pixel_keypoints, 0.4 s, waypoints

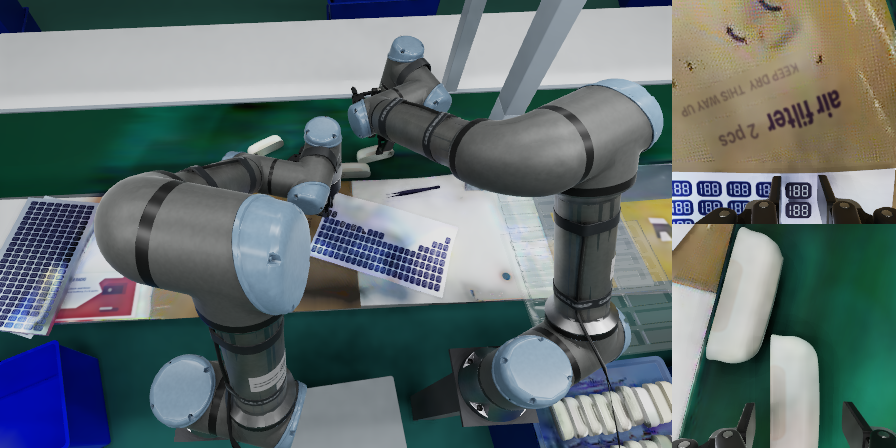R 114 -231 1141, -14 51 85, -28 -84 45, 63. L -24 -41 1073, 1 47 88, 33 -84 44, 28. Camera 949, -1 -47 -88

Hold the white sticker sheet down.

R546349528541407527532379523 L489443506494467507487491503
